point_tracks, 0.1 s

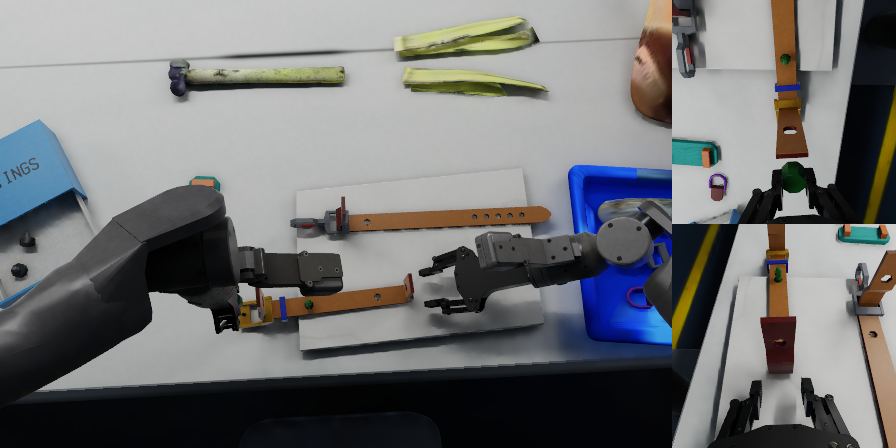R 135 90 809, -85 25 47, -13 -95 28, 38. L -129 96 711, -2 28 96, 12 95 -27, 21. Camera 850, 0 -28 -96
0: (515.2, 269.6, 0.753)
1: (434.5, 307.8, 0.801)
2: (427.5, 267.9, 0.817)
10: (214.6, 283.5, 0.595)
11: (233.6, 317.0, 0.705)
12: (231.3, 284.6, 0.716)

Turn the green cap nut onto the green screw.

0: (515.2, 269.6, 0.753)
1: (434.6, 308.1, 0.801)
2: (427.5, 267.5, 0.817)
10: (213.9, 285.6, 0.602)
11: (232.6, 313.4, 0.713)
12: (231.0, 291.3, 0.721)
